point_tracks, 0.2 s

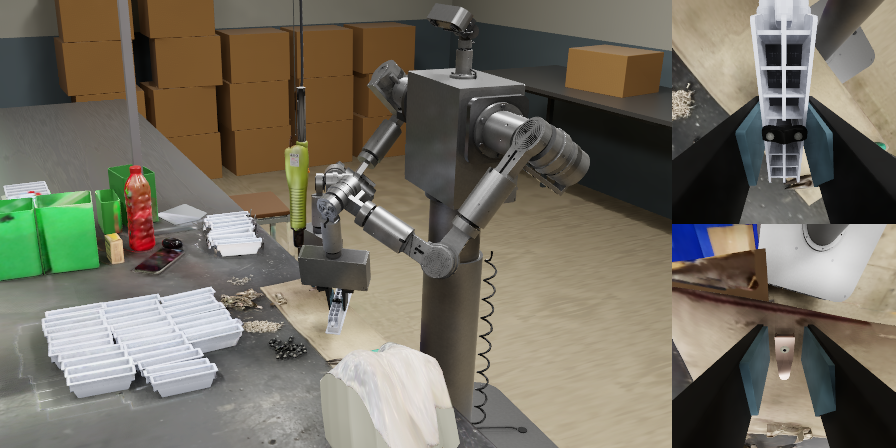R -43 161 2050, 0 94 34, 55 28 -78, 24. L 5 181 1767, 7 77 63, 97 9 -21, 24. Camera 871, 0 -94 -34
0: (319.8, 242.1, 2.010)
1: (315.6, 281.1, 2.067)
2: (324.4, 286.7, 2.033)
10: (334.5, 263.9, 1.691)
11: (347.5, 303.2, 1.762)
12: (328.9, 301.2, 1.772)

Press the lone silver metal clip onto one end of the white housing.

0: (319.6, 241.9, 2.010)
1: (317.9, 282.5, 2.058)
2: (321.9, 285.1, 2.042)
10: (334.5, 264.0, 1.691)
11: (345.3, 303.0, 1.763)
12: (331.1, 301.5, 1.770)
